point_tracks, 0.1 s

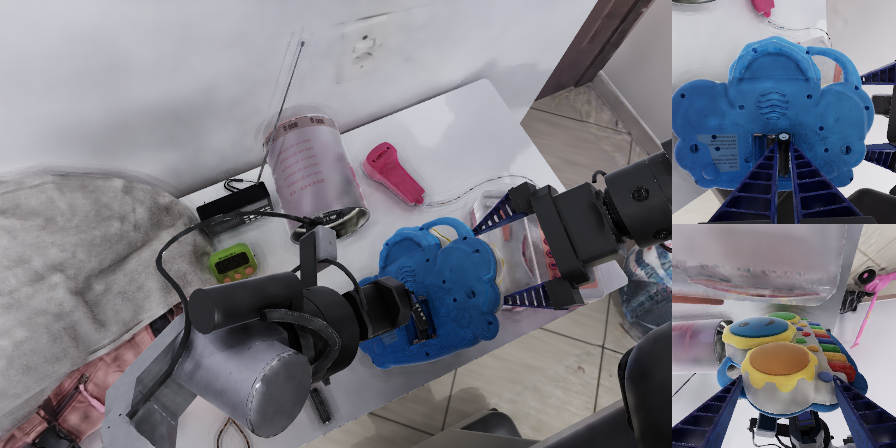R 192 54 606, -69 40 60, 21 91 -36, 88. L 89 97 608, 61 -11 78, 68 -43 -59, 13. Camera 746, 0 -37 -93
0: (582.3, 229.0, 0.534)
1: (473.9, 227.8, 0.626)
2: (502.0, 307.9, 0.587)
10: (350.4, 326.2, 0.514)
11: (416.3, 295.8, 0.598)
12: (396.2, 304.7, 0.618)

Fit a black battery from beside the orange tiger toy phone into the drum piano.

0: (582.3, 228.9, 0.534)
1: (479.0, 242.2, 0.619)
2: (496.4, 291.9, 0.594)
10: (355.2, 327.8, 0.517)
11: (416.3, 299.4, 0.604)
12: (404.2, 304.7, 0.616)
